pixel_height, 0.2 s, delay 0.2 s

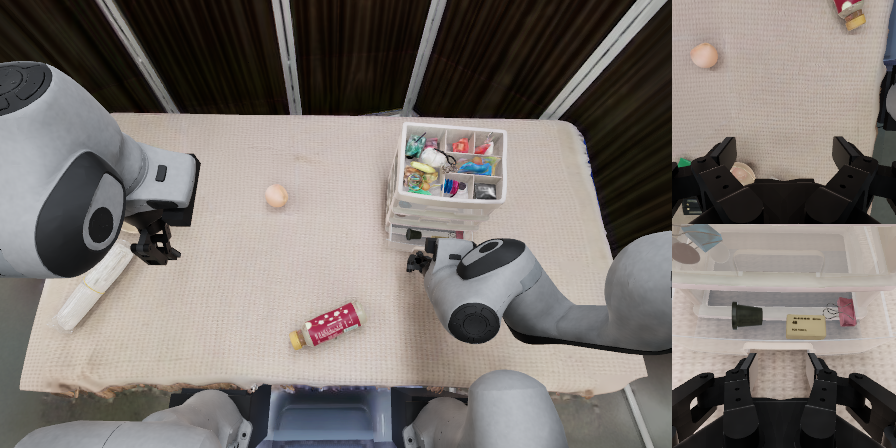R 219 817 231, 7 84 54, 99 -1 -10, 44. L -261 551 208, 0 100 1, -1 1 -100, 85. Camera 860, -1 93 36, 100 1 0

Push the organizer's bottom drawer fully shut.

R431239043506500501499
